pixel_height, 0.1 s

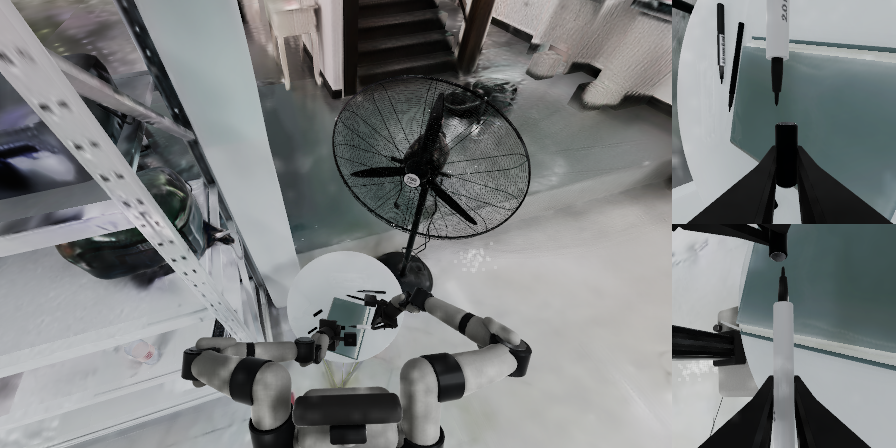R 106 1092 407, -60 76 -27, 6 38 93, 14. L -28 1100 402, 41 74 53, -4 60 -80, 14. Camera 1182, -2 77 64, 100 3 0

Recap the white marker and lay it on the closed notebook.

R374326090500500500486 L338326088502500500486
